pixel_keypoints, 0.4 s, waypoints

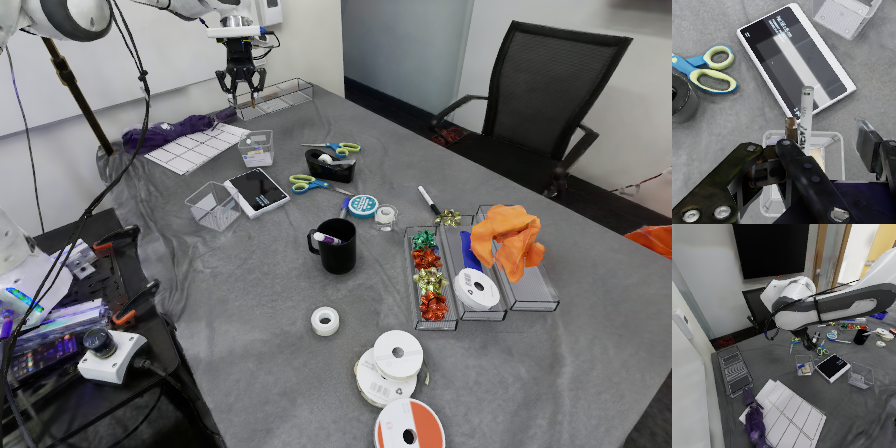R -261 -341 993, 7 99 13, -100 7 -1, 46. Camera 605, -6 -74 -67

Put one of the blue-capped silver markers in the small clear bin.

R405255499420320499399323500
